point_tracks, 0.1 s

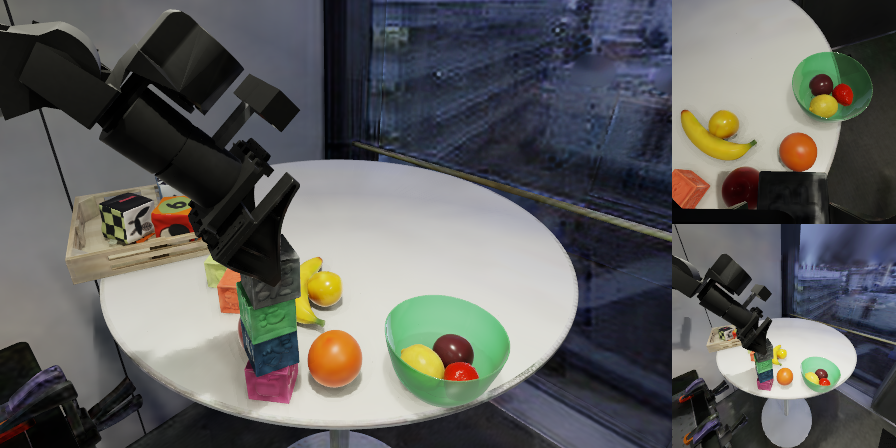R -83 39 465, 62 50 61, 44 43 -79, 69. Camera 455, 0 -88 -48
0: (163.7, 200.9, 0.392)
1: (247.9, 241.1, 0.500)
2: (272.4, 282.0, 0.429)

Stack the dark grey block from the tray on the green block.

0: (141.9, 184.6, 0.377)
1: (234.0, 228.0, 0.487)
2: (257.3, 271.0, 0.413)
